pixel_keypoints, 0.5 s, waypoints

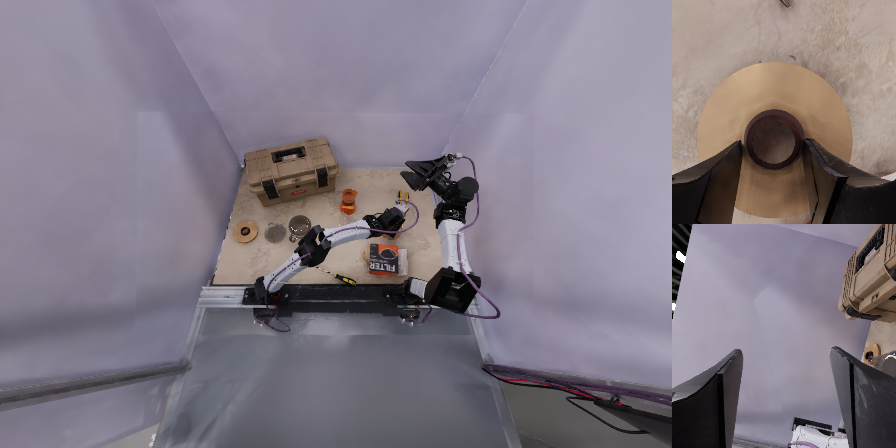R 246 -191 719, -65 -73 21, 5 24 97, 65. L 264 13 1015, 53 -16 83, 74 56 -37, 43. Camera 961, 1 -48 -88

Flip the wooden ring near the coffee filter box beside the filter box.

R597453500575406493568427506 L544515527552511537549507520
